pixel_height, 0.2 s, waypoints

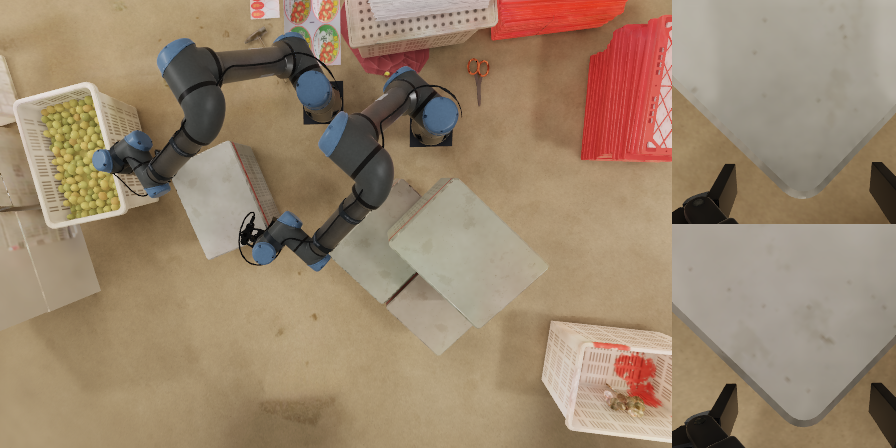R -427 1413 -219, -22 97 9, 39 0 92, 87. L -835 1415 31, 23 97 -9, -39 1 -92, 88. Camera 1617, -11 99 -13, 99 11 0

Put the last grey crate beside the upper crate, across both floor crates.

R270232204500500500501 L173171204500500500499
